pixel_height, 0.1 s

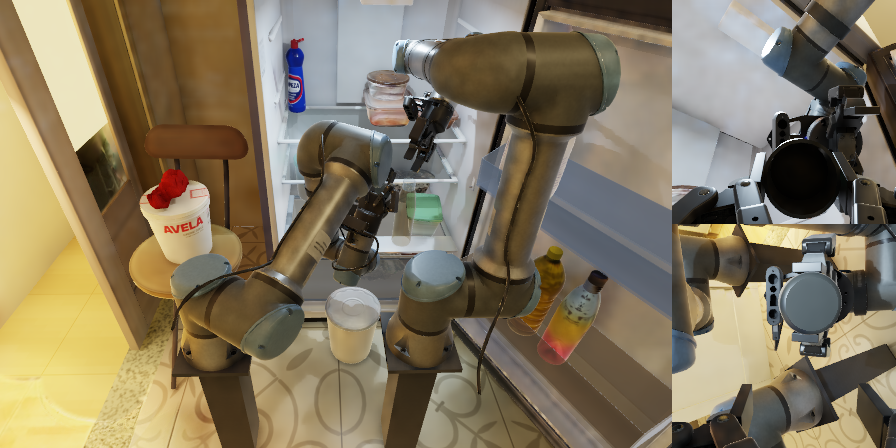R 204 491 913, -45 66 -60, 40 75 52, 70. L 138 523 926, 32 -84 44, 79 -2 -61, 46. Camera 878, 1 60 80, 100 -2 0

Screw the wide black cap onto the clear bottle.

R411164387499501500499 L385173354502501500460
